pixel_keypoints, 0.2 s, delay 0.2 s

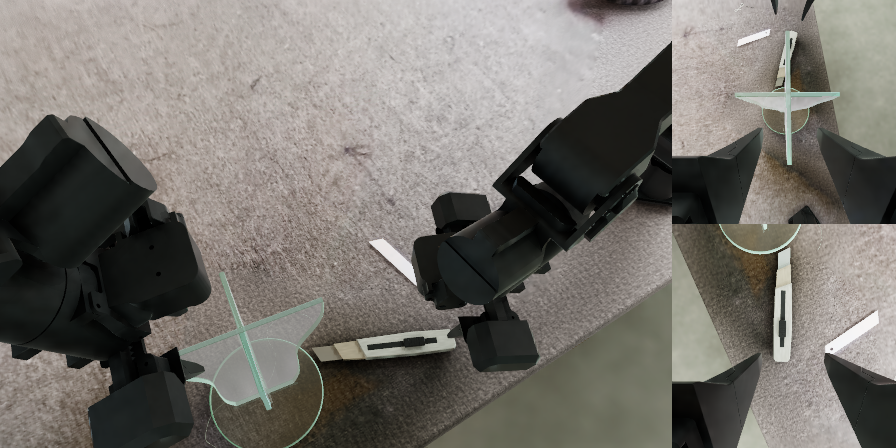R 125 89 624, -30 53 80, -14 -85 51, 59. L -124 92 456, 39 35 85, 37 79 -49, 51. Camera 664, 0 -52 -85

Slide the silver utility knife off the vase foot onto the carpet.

R672542500623675498605571502 L229611486361732486339605492
